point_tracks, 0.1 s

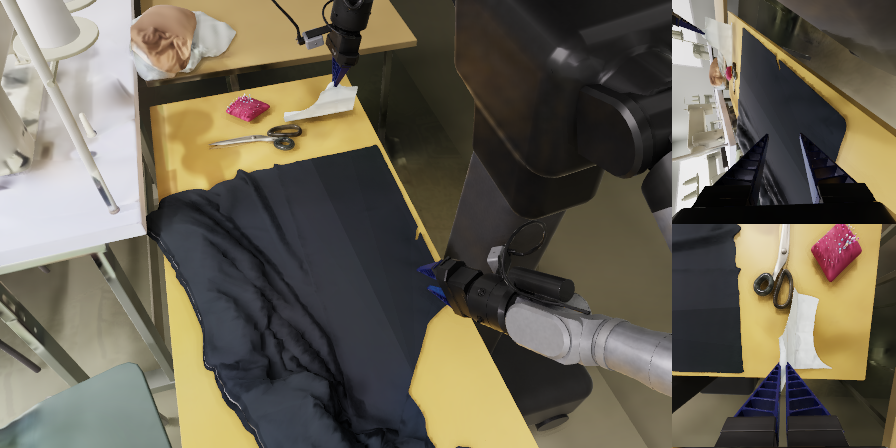R -3 -363 1304, -26 69 68, -32 -72 61, 9. L 181 108 1010, -45 -15 88, 49 78 39, 47. Camera 904, 0 -64 -77
0: (347.7, 38.5, 1.223)
1: (336.5, 85.4, 1.295)
2: (332.9, 79.2, 1.313)
10: (468.4, 295.2, 0.904)
11: (434.1, 291.0, 1.023)
12: (420.0, 265.7, 0.997)

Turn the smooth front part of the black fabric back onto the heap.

0: (345.1, 24.0, 1.198)
1: (333.8, 71.8, 1.274)
2: (331.1, 67.5, 1.286)
10: (468.4, 295.2, 0.904)
11: (434.1, 290.9, 1.023)
12: (420.1, 265.8, 0.997)
